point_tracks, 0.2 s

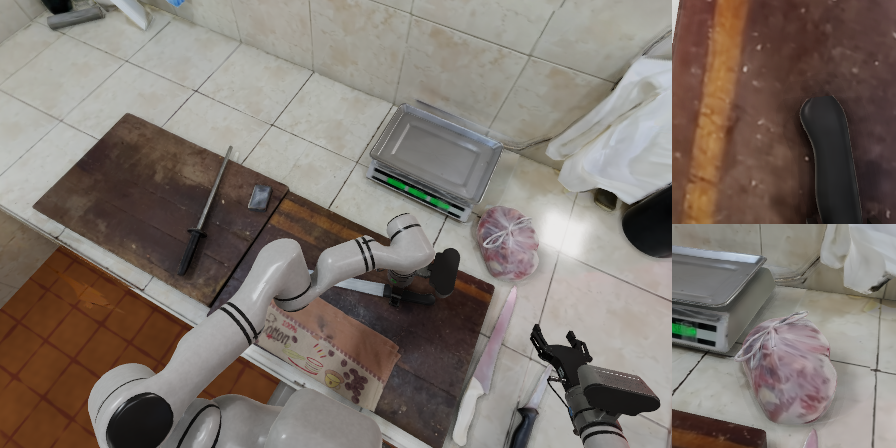R 446 226 725, 18 -47 86, 98 18 -10, 62. L 153 176 890, 9 45 89, -34 85 -40, 37. Camera 927, 0 -43 -90
0: (578.6, 385.8, 0.622)
1: (533.6, 330.7, 0.729)
2: (575.5, 339.1, 0.721)
10: (400.4, 279.1, 0.783)
11: (394.1, 305.0, 0.878)
12: (400.2, 283.8, 0.901)

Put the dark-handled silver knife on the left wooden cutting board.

10: (400.4, 279.2, 0.783)
11: (394.1, 304.9, 0.878)
12: (400.1, 284.2, 0.901)
